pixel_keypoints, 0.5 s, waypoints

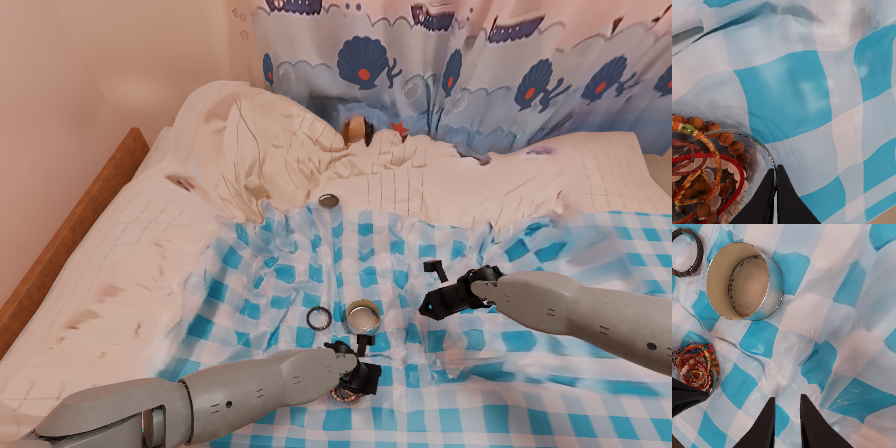R 230 222 861, -45 45 77, 83 -10 55, 15. L 90 418 862, 41 58 70, 88 -4 -48, 2. Base. Camera 981, 0 -63 -77

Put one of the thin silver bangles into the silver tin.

R622608500584629503592626498 L495719512528734496523733494 B500500500
